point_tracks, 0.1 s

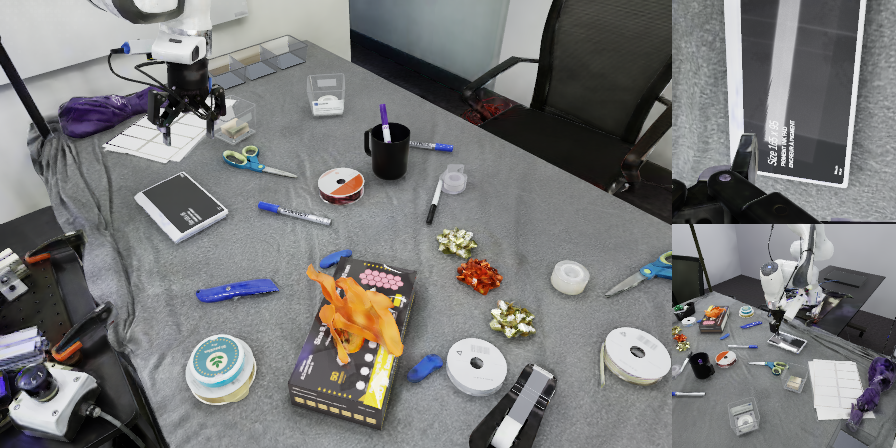R -293 -167 920, -14 83 53, 74 -27 62, 88. Camera 624, -6 -73 -68
0: (187.8, 80.4, 0.856)
1: (163.3, 144.9, 0.887)
2: (213.8, 136.4, 0.954)

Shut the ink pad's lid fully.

done
